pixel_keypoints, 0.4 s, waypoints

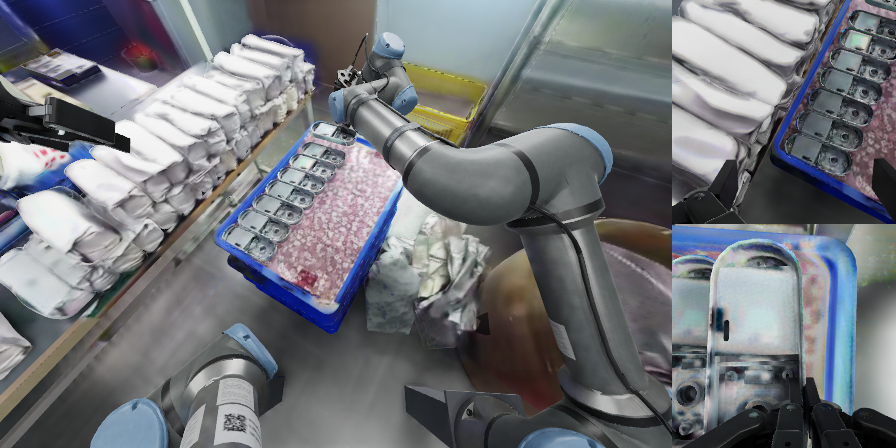R 32 -350 874, -35 32 88, 40 -80 45, 4. L -341 -112 344, 6 2 100, 100 3 -6, 88. Camera 654, -3 -49 -87

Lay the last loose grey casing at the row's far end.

R522322511507361512509357507
